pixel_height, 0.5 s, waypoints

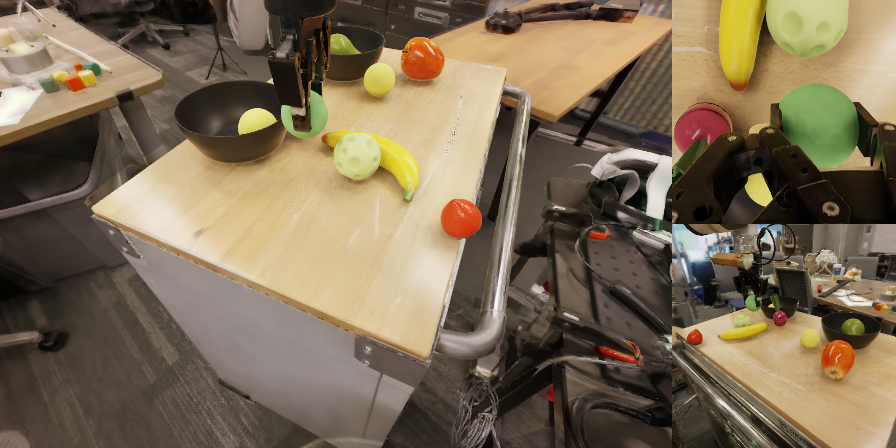R -35 212 389, 1 100 0, -25 0 -97, 50. Camera 300, 0 73 68, 100 0 0

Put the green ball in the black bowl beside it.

R299101103500493501460
